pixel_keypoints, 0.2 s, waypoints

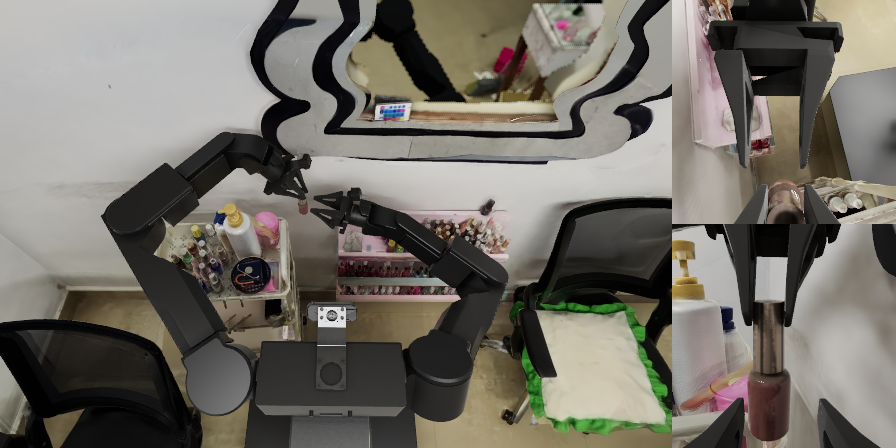R -52 -51 1092, -97 -25 -4, 19 -83 52, 37. L -85 -78 1047, 62 51 59, -18 83 -52, 17. Camera 1218, 1 -53 -85

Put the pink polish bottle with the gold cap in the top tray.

R537552506499517550512502539 L370421483410444513407435504
